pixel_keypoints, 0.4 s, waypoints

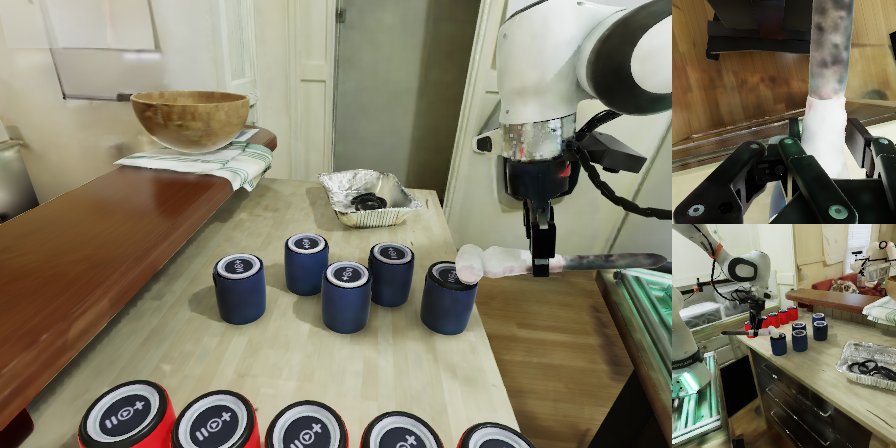R 306 58 547, 22 91 35, -35 41 -84, 36. Camera 440, 4 -89 -45

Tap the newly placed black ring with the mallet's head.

R698460512699564484700574541
